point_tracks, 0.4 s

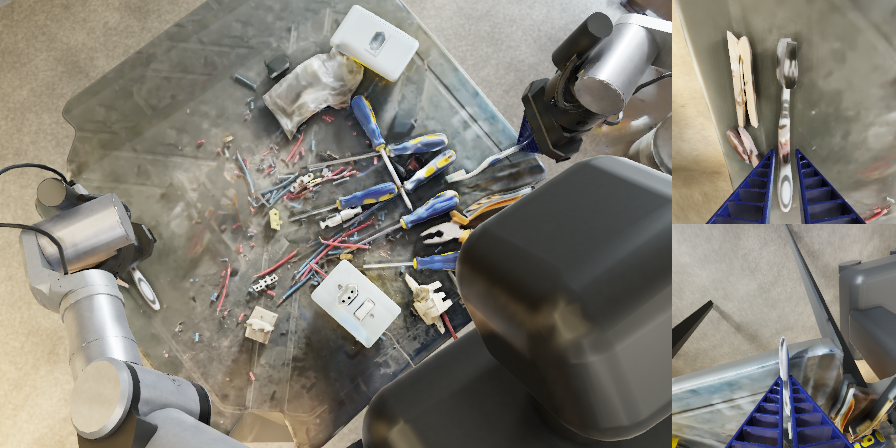R 293 -123 1303, -16 24 96, 34 92 -18, 8. L -315 60 1272, -4 12 99, 84 -54 10, 23. Camera 1276, 0 -19 -98
0: (555.1, 116.6, 1.188)
1: (520.2, 136.7, 1.306)
2: (527.0, 152.9, 1.301)
10: (110.7, 257.2, 1.152)
11: (140.7, 255.8, 1.274)
12: (116.6, 271.1, 1.269)

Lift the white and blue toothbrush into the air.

0: (564.6, 105.1, 1.142)
1: (528.6, 128.9, 1.258)
2: (534.0, 141.7, 1.255)
10: (110.8, 257.2, 1.153)
11: (141.1, 255.7, 1.274)
12: (116.4, 271.3, 1.270)
